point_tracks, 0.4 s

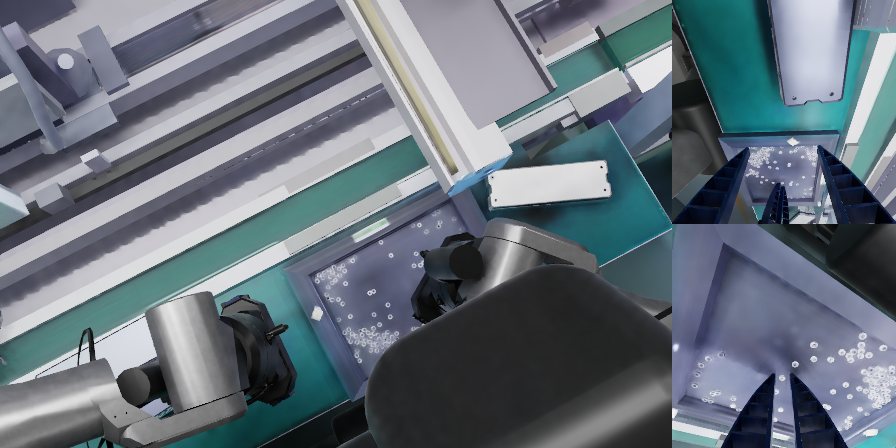R 124 74 1128, -13 8 99, -52 84 -14, 14. L -75 149 1040, 18 6 98, -47 -87 14, 68. Camera 1145, 0 -16 -99
0: (451.7, 277.3, 1.010)
1: (434.2, 268.0, 1.130)
2: (421.2, 289.7, 1.126)
10: (248.6, 351.8, 0.922)
11: (259.8, 312.2, 1.047)
12: (292.4, 375.3, 1.034)

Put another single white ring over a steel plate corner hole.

0: (451.3, 276.9, 1.014)
1: (433.8, 267.7, 1.135)
2: (420.8, 289.2, 1.130)
10: (248.6, 351.8, 0.922)
11: (259.8, 312.1, 1.047)
12: (292.4, 375.4, 1.034)
